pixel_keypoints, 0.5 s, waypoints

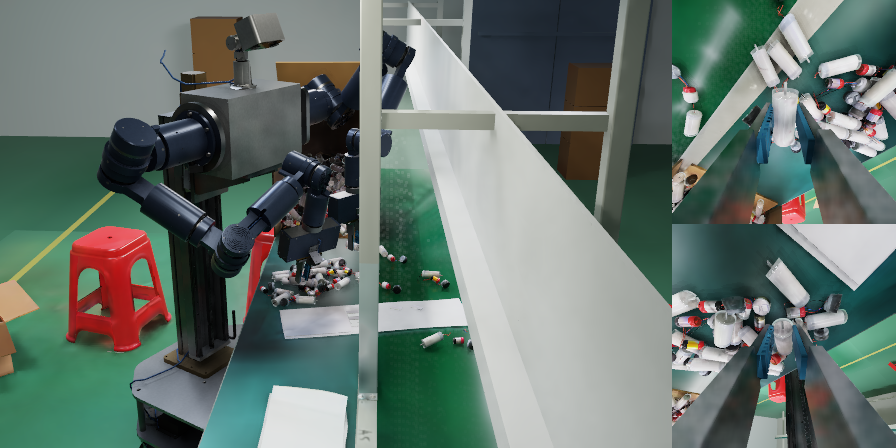R -90 140 1881, -18 83 54, -78 21 -59, 18. L 52 58 2021, 0 94 35, -75 23 -62, 19. Camera 842, 0 -94 -34

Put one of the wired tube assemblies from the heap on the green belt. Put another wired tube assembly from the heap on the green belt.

R473517497470569496461573499 L526459501521521503529517500
